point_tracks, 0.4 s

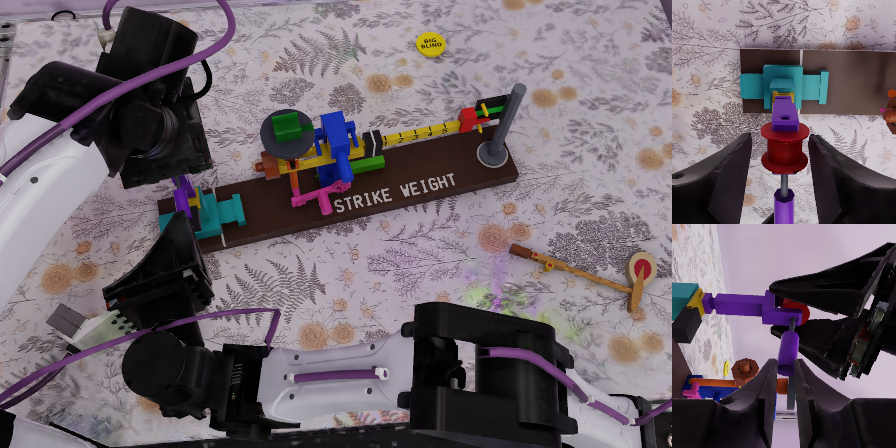R -177 4 692, -36 -83 42, -5 -43 -90, 14. L -191 -68 724, -12 -8 99, 96 -25 10, 41. Camera 813, -1 -42 -91
0: (205.8, 325.2, 0.641)
1: (181.1, 234.4, 0.707)
2: (172.4, 221.2, 0.676)
10: (154.9, 164.3, 0.605)
11: (198.2, 159.8, 0.727)
12: (146.3, 172.2, 0.721)

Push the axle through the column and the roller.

0: (205.8, 323.7, 0.636)
1: (179.8, 229.1, 0.695)
2: (175.0, 221.3, 0.677)
10: (154.9, 164.4, 0.605)
11: (198.4, 159.7, 0.727)
12: (146.0, 172.2, 0.721)
